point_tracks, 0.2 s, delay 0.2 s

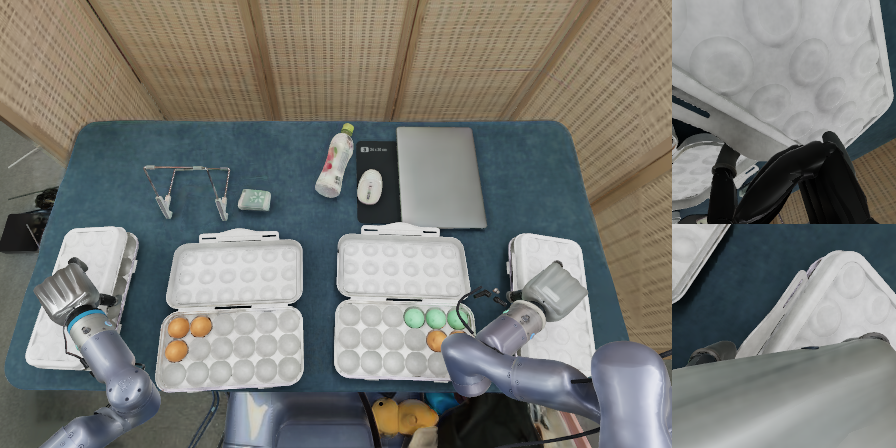R 412 133 767, 7 3 100, 86 -51 -5, 82, tips 3 76 137, -1 147 149, -17 76 98, -26 86 79, -42 85 69. L -491 127 754, 9 -12 99, -75 -66 -2, 82, tips 18 76 136, 33 148 148, 33 79 88, 40 87 67, 56 85 58. Camera 858, 1 -36 -93
0: (563.4, 296.9, 0.647)
1: (510.6, 299.2, 0.769)
2: (553.5, 274.8, 0.765)
3: (0.003, 0.076, 0.137)
4: (-0.001, 0.147, 0.149)
5: (-0.017, 0.076, 0.098)
6: (-0.026, 0.086, 0.079)
7: (-0.042, 0.085, 0.069)
10: (48.4, 305.3, 0.635)
11: (79.9, 269.2, 0.753)
12: (117.3, 301.6, 0.755)
13: (0.018, 0.076, 0.136)
14: (0.033, 0.148, 0.148)
15: (0.033, 0.079, 0.088)
16: (0.040, 0.087, 0.067)
17: (0.056, 0.085, 0.058)

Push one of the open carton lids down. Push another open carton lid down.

0: (559.0, 295.8, 0.656)
1: (506.8, 300.4, 0.778)
2: (550.2, 272.9, 0.774)
10: (54.1, 305.2, 0.647)
11: (84.7, 269.4, 0.766)
12: (121.6, 305.0, 0.766)
13: (0.018, 0.077, 0.136)
